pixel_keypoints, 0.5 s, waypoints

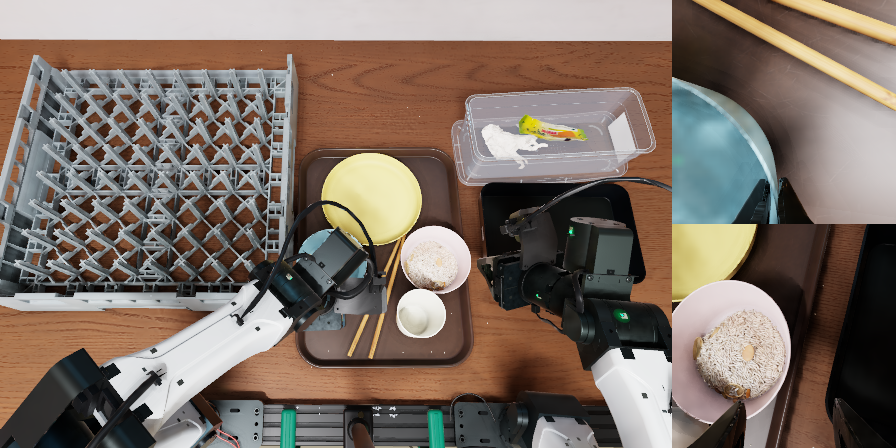R 247 61 696, -30 -20 93, 95 -17 27, 40. L -4 121 751, 23 15 96, 4 99 -17, 4. Camera 793, 0 -33 -94

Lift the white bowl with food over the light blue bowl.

R686594568626554561656551555 L478582381504590401502572399
